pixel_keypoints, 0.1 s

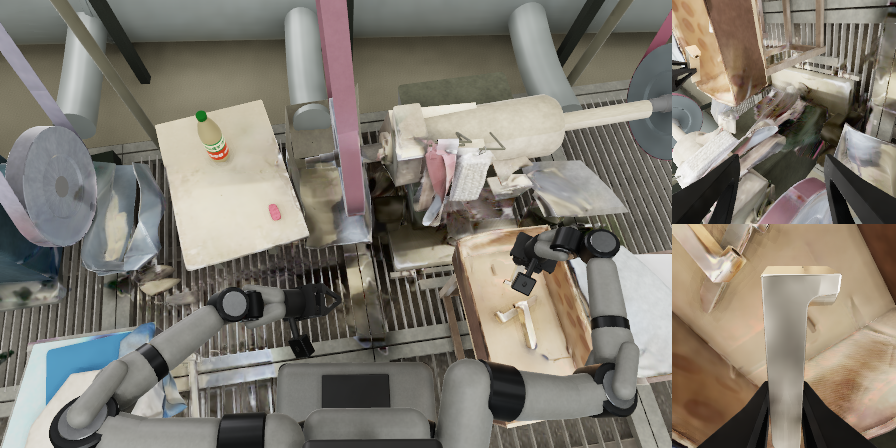R 470 99 1154, 2 38 92, -88 -44 19, 19. L -17 172 1010, 71 9 70, -70 27 67, 53. Camera 1263, -2 -37 -93

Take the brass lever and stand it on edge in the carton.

R703538509688564510681558507 L450619500480622502505612498
